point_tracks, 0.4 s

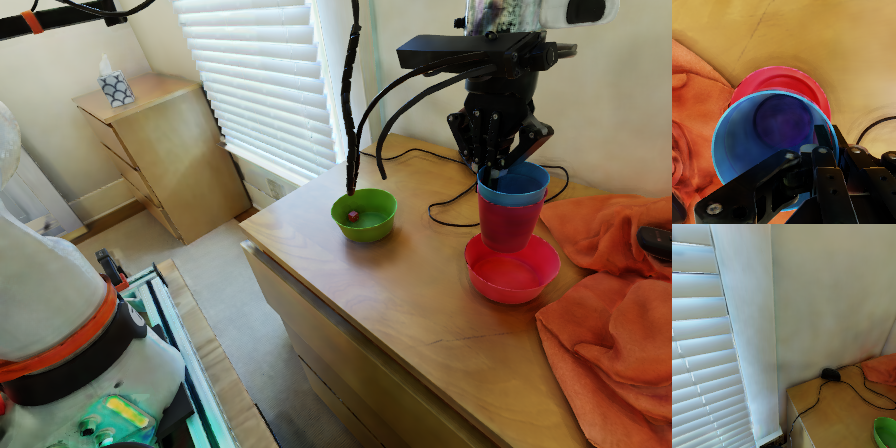R 193 -51 457, 8 87 48, -50 -38 78, 6. Camera 422, -18 -77 -61
0: (500.0, 84.1, 0.399)
1: (495.7, 186.9, 0.447)
2: (478.8, 180.9, 0.467)

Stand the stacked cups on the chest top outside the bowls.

0: (504.7, 77.9, 0.396)
1: (497.2, 181.4, 0.446)
2: (483.6, 176.9, 0.462)
